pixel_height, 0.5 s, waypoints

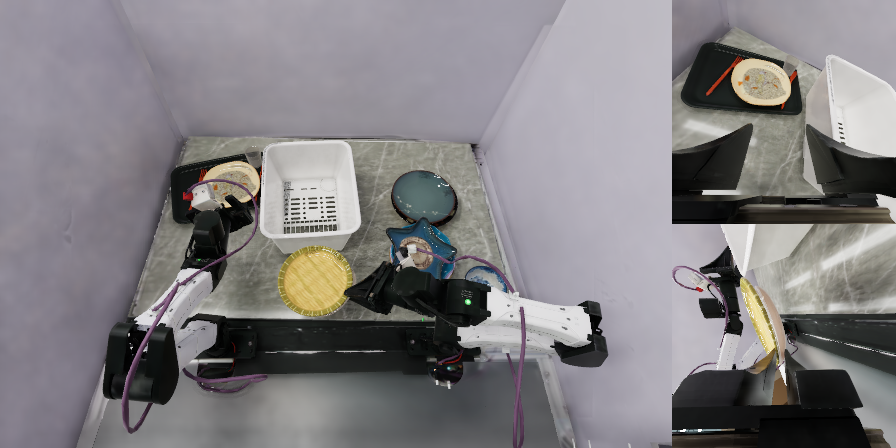R 61 745 253, -71 54 45, 48 84 -25, 13. L -282 799 513, -12 25 96, 92 -33 20, 86. Camera 959, 2 86 51, 100 -3 0

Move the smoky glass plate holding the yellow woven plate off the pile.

R343299161504517502487 L230209161
